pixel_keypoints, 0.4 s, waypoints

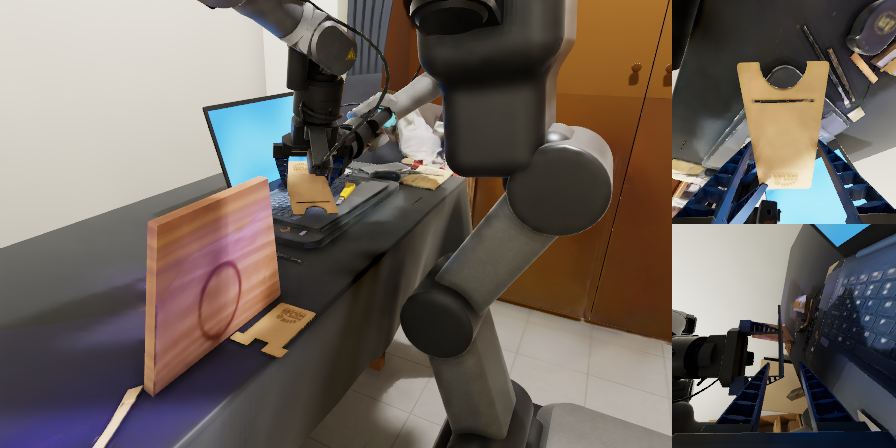R -37 -117 1001, -45 51 -74, -10 79 61, 42. L -58 -88 936, -11 79 60, -97 5 -24, 88. Camera 402, 0 -92 -38

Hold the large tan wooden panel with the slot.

R505393496483404493481443498 L478358500451438501495436498
